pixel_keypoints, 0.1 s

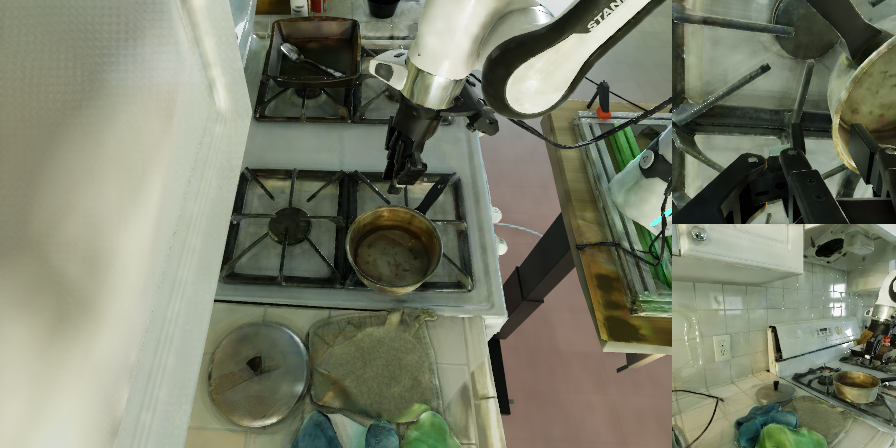R 97 -73 749, -19 68 71, 14 73 -66, 35. Camera 715, -1 -53 -85

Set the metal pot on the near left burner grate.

R584352491560420500566458492
